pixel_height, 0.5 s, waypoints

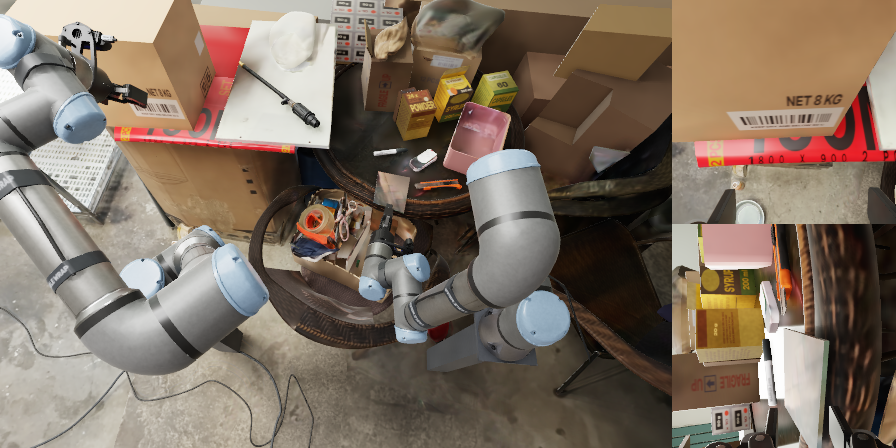R 193 1042 565, 24 27 93, -7 96 -26, 39. L -474 643 630, 3 88 48, 100 2 -9, 88. Camera 1081, 2 90 44, 100 -2 0

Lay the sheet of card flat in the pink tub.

R389205026508500499501
